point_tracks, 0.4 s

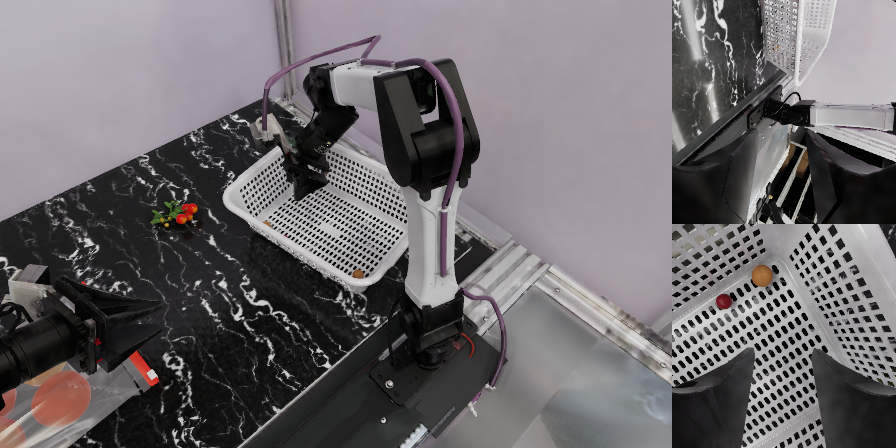R -84 -76 848, -66 61 44, -35 -77 53, 46. L -247 121 564, 53 -29 80, 24 -85 -47, 40. Camera 698, 0 -64 -77
0: (332.9, 143.1, 0.794)
1: (298.3, 197.7, 0.830)
2: (288.2, 173.6, 0.865)
10: (50.8, 367.5, 0.468)
11: (148.5, 298.9, 0.550)
12: (146.9, 333.4, 0.578)

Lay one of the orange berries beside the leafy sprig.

0: (329.5, 157.4, 0.811)
1: (295.1, 211.7, 0.836)
2: (285.4, 189.3, 0.876)
10: (50.8, 367.5, 0.468)
11: (148.6, 298.9, 0.550)
12: (146.9, 333.6, 0.578)
